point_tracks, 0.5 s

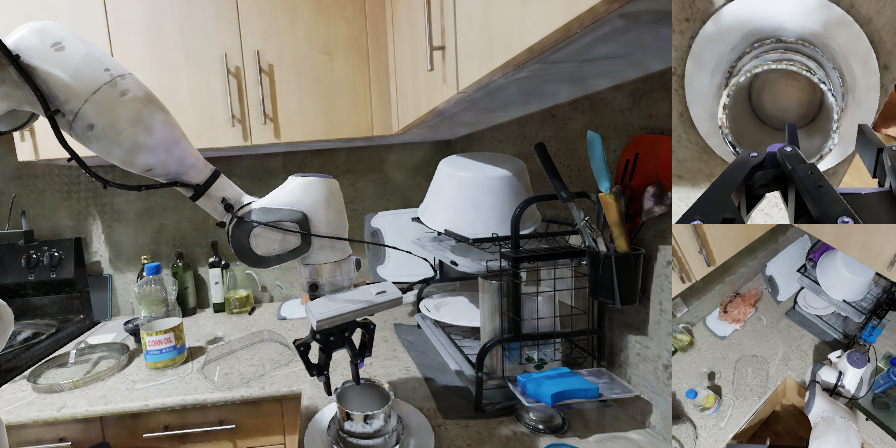R 10 264 593, 13 98 15, -92 18 -35, 47. Camera 457, -8 -99 -12
0: (332.5, 314.5, 0.575)
1: (360.1, 376.1, 0.605)
2: (323.4, 389.5, 0.581)

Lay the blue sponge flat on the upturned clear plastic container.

0: (336.9, 308.9, 0.574)
1: (365.0, 371.4, 0.603)
2: (325.6, 385.0, 0.577)
